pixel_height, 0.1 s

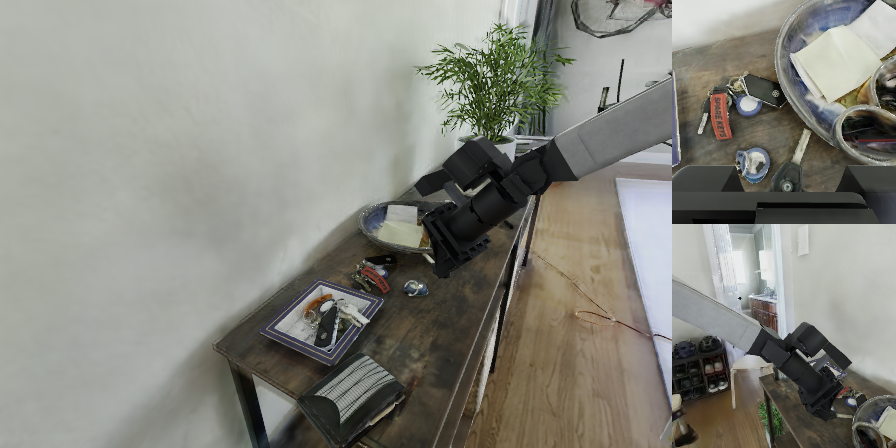R 179 350 514, -40 76 50, 78 1 62, 28. Camera 393, -3 43 90, 100 7 0

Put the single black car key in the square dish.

R441249083509500509472
